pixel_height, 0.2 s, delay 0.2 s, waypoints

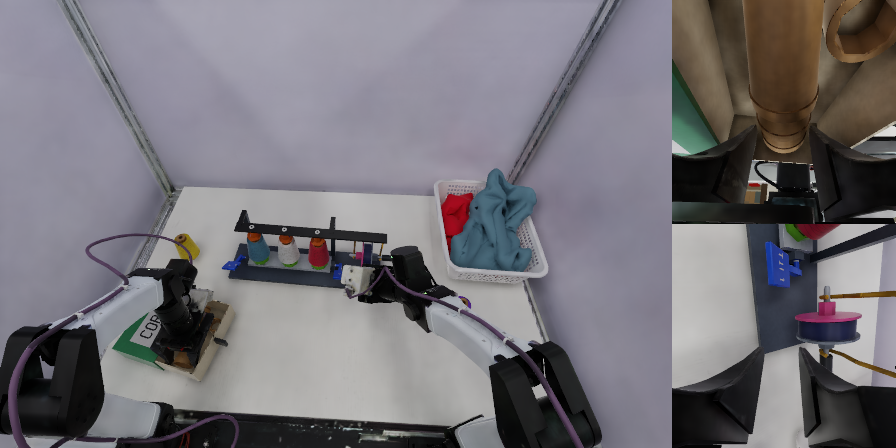R 95 751 429, -56 63 54, 15 -57 81, 37. L -354 808 254, -3 99 -12, 99 2 -12, 56. Camera 849, 0 77 63, 100 0 0

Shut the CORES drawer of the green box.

R351288103496505516499 L180354071500500500501
